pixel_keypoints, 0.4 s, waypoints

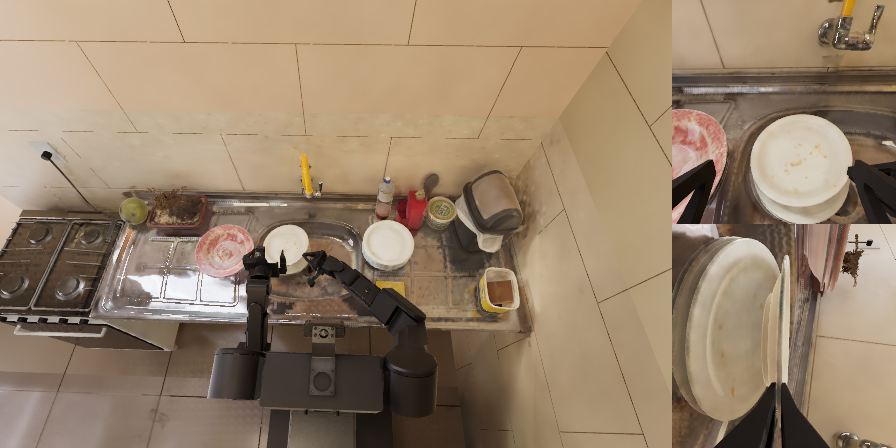R -123 127 1408, -84 -31 45, -22 -56 -80, 4. L -243 102 1251, 3 -62 78, 100 3 -1, 99. Camera 1305, -1 -50 -87

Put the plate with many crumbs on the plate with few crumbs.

R493564498468548494468547501
